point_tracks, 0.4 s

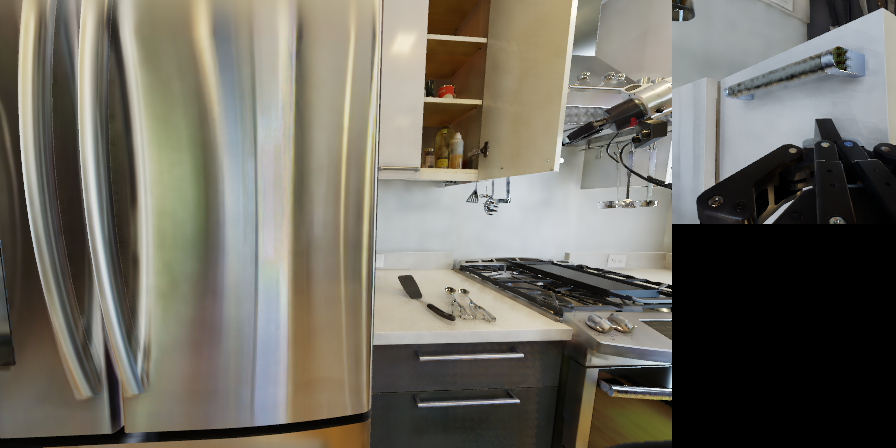R 731 -260 697, -66 36 65, -69 5 -72, 0. Camera 379, 2 -100 -9
0: (612.2, 120.6, 0.618)
1: (556.7, 146.0, 0.704)
2: (557.1, 144.6, 0.690)

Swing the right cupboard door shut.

0: (597.0, 118.8, 0.605)
1: (542.4, 145.1, 0.694)
2: (542.1, 143.7, 0.680)
